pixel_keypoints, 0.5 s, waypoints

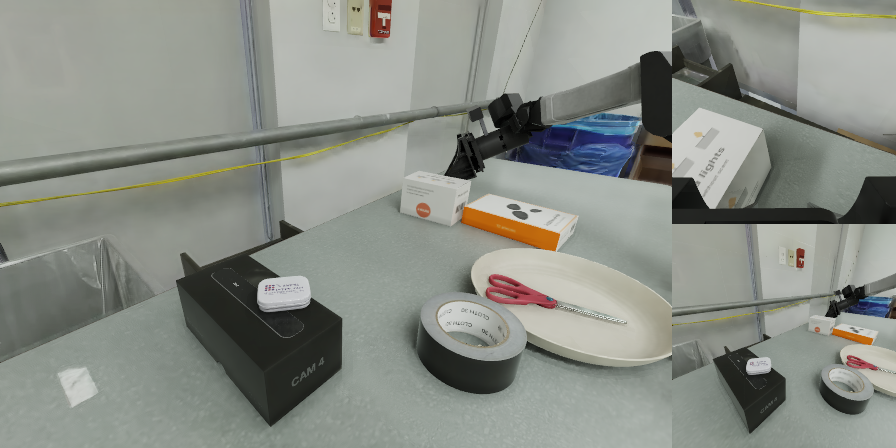R 289 -114 848, -86 32 41, 28 -37 88, 43. Camera 317, 0 -91 -42

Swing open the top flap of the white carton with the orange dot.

R658405488610439480608429490
